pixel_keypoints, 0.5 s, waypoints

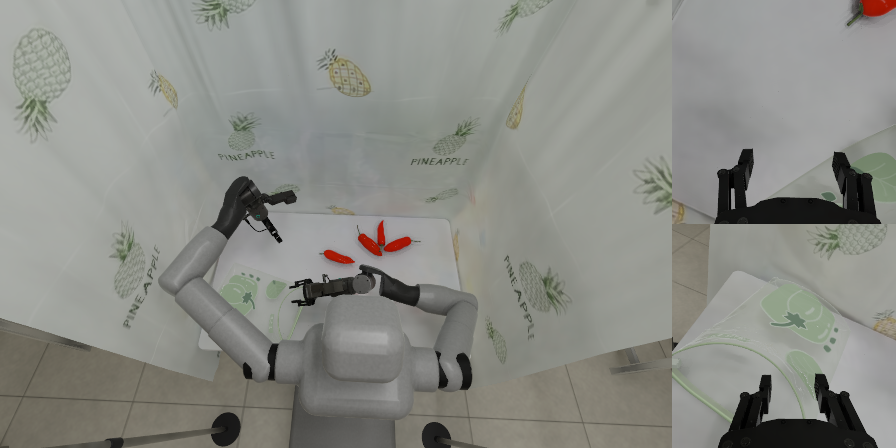R -144 242 1103, -92 21 35, -16 -98 15, 41. L -233 36 1225, 18 50 85, 55 66 -51, 72. Camera 1236, 1 -51 -86

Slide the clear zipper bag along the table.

R504601540476608559475587549 L428490500446528498433501502
